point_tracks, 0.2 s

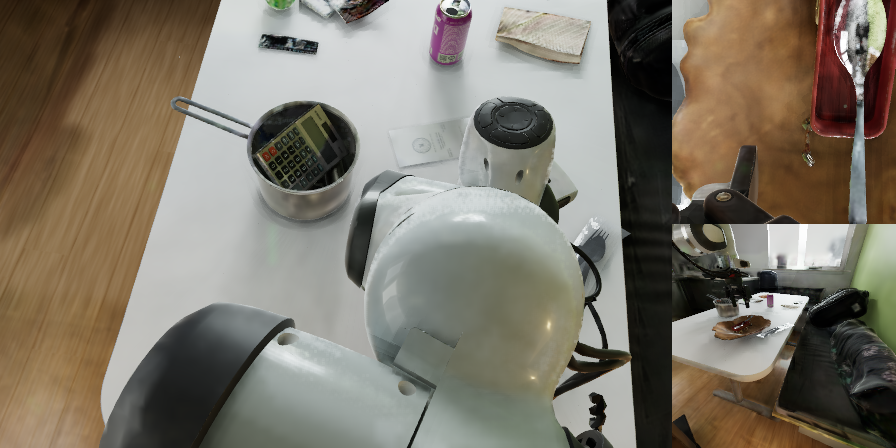R 194 70 900, 11 47 87, -94 -22 24, 88. Camera 959, 1 -49 -87
0: (490.5, 234.9, 0.795)
1: (523.3, 286.5, 0.887)
2: (442.3, 266.8, 0.912)

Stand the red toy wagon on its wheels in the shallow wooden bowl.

0: (489.6, 238.0, 0.779)
1: (519.7, 290.7, 0.873)
2: (437.3, 270.7, 0.895)
